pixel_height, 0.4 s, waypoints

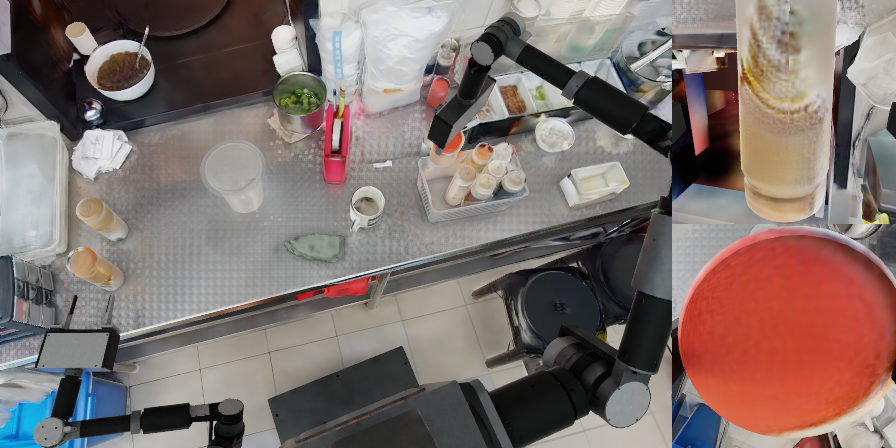R 264 909 556, 2 100 0, 67 -1 74, 65. L -586 1073 212, 0 14 99, -100 0 0, 82. Base. Camera 1157, 0 93 36, 100 0 0

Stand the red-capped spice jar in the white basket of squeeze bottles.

R440174098499499500459 L093301084 B500500500
